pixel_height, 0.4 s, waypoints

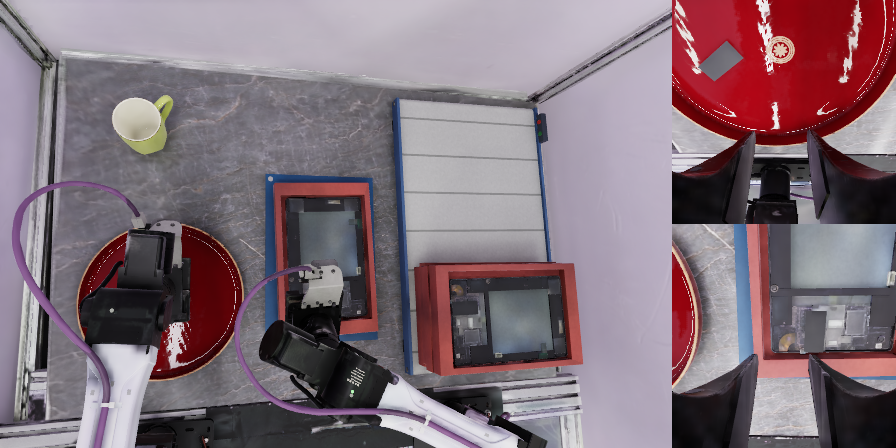R 126 761 -54, -2 83 56, 100 -1 5, 39. L -117 767 -43, -2 99 13, 100 1 2, 40. Camera 900, 23 96 13, 97 -23 0

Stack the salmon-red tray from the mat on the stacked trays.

R303305135500500501506 L164305132501500500501
